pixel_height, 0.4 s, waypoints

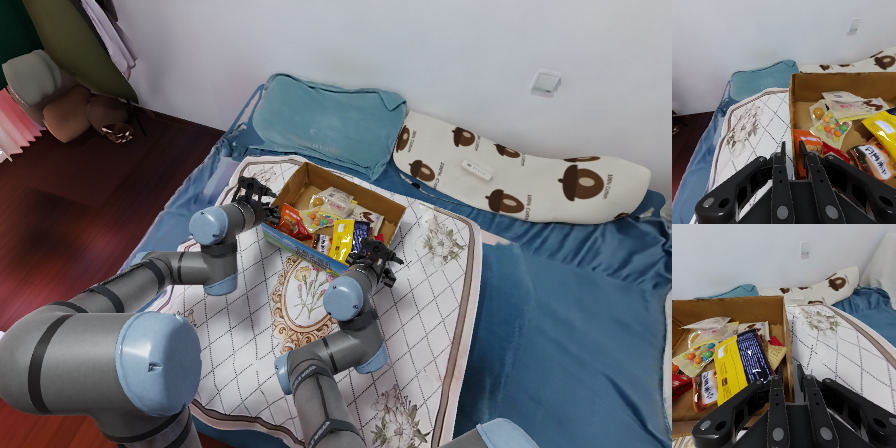R 110 932 429, 32 74 60, 85 5 -52, 25. L -186 913 592, 27 73 63, 90 5 -44, 24. Camera 1040, 0 86 51, 100 0 0

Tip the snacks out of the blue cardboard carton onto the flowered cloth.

R377262103500500500499 L272208122500500500501
